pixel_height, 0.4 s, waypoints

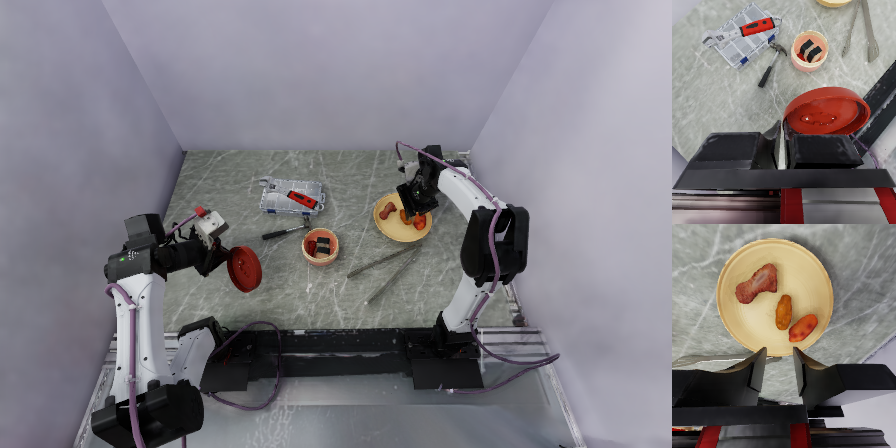R 266 768 507, -12 95 28, 92 0 40, 42. L -258 668 314, 60 58 55, 68 -1 -73, 4. Camera 857, 2 85 52, 100 -2 0

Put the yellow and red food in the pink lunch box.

R405216024502505501501 L228254189500500500496
